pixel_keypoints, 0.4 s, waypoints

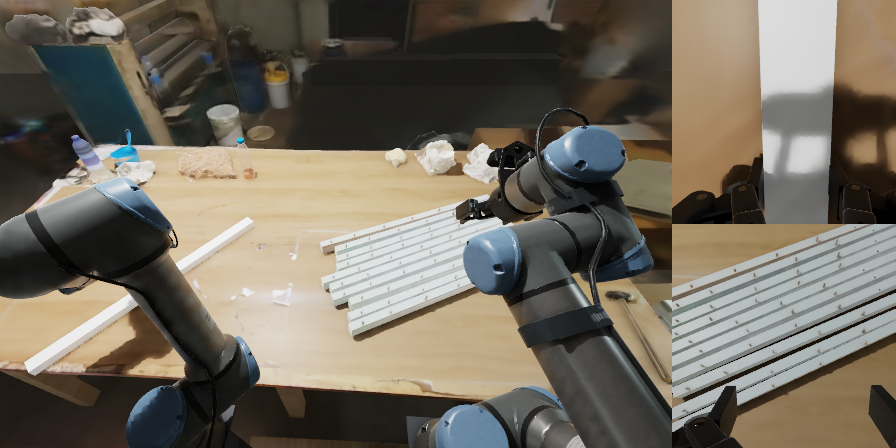R 328 -8 676, 3 26 96, 100 2 -3, 88. L -618 193 1064, 1 70 71, 75 46 -47, 44. Camera 913, -1 -70 -71

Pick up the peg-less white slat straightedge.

L295519423315558438313553421
